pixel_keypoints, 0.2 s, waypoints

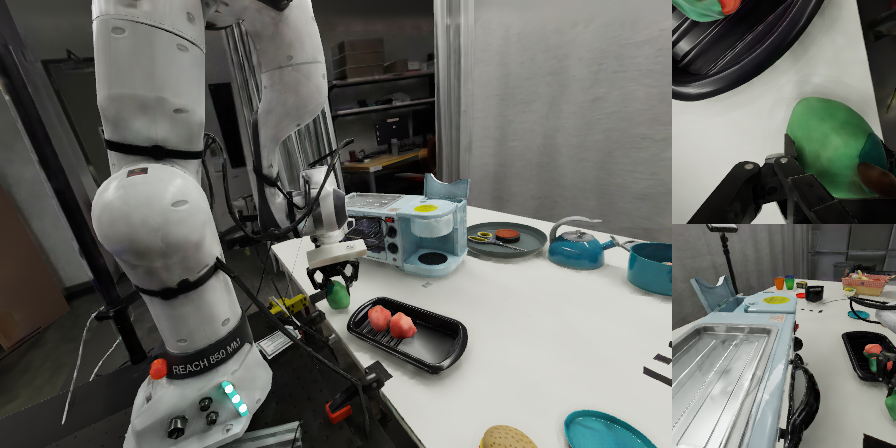R 5 191 743, 16 93 34, -97 20 -10, 53. Camera 466, -17 -93 -33

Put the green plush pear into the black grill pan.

R496511442510572441498577446
